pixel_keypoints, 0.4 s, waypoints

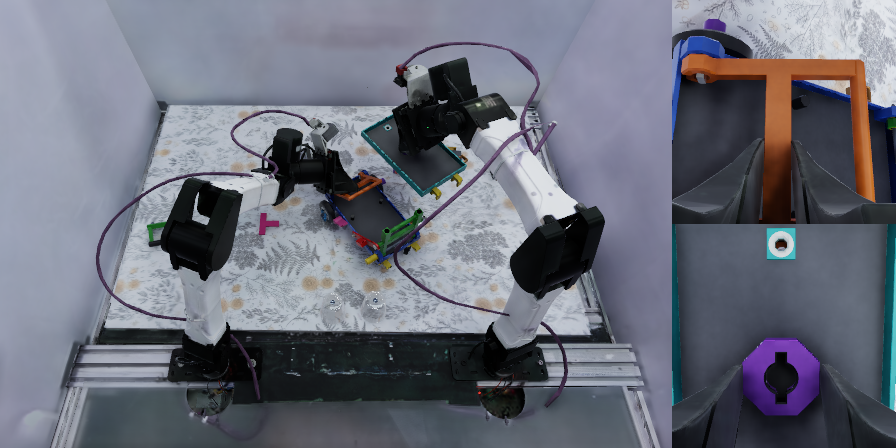R 160 -181 907, -39 -14 91, 82 -50 28, 42. L 39 -97 1014, 90 -9 42, 43 26 -86, 14. Camera 937, -1 -50 -86

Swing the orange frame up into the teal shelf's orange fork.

R607372500569379506577372494 L464437515514432502512435492
